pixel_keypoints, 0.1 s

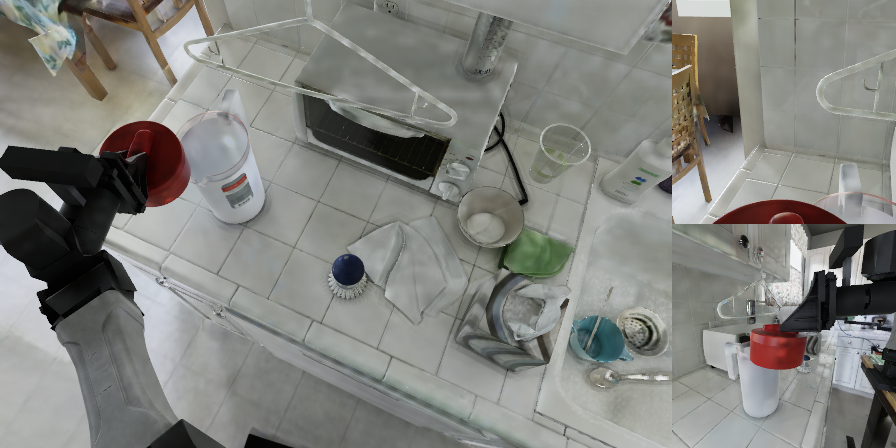R -289 -92 616, 11 -87 48, 99 11 -3, 22. Camera 800, -1 -41 -91

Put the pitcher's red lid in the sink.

R272522525291414526312417525
